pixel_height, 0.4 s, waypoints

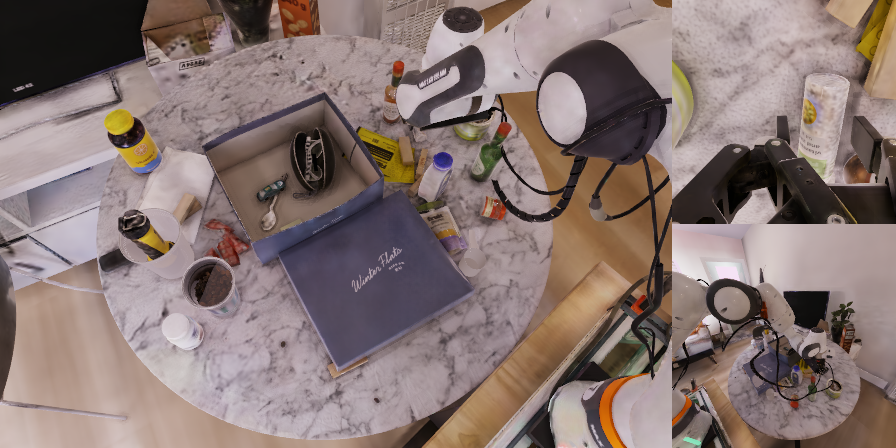R 199 848 698, -2 99 15, -98 1 -19, 48. Camera 884, -1 89 45, 100 1 0

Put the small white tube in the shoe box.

R419126017503500502499
